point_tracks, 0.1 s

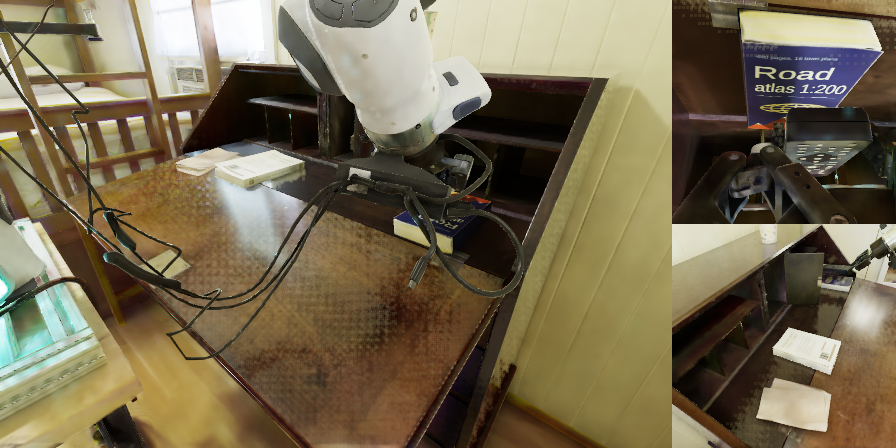R 149 -62 531, 40 33 85, -83 -27 49, 56. Camera 284, 0 -88 -47
0: (413.2, 146.8, 0.428)
1: (451.8, 191.0, 0.512)
2: (406.4, 181.3, 0.550)

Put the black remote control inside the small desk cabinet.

0: (414.3, 146.3, 0.425)
1: (439.6, 188.4, 0.519)
2: (418.3, 183.9, 0.537)
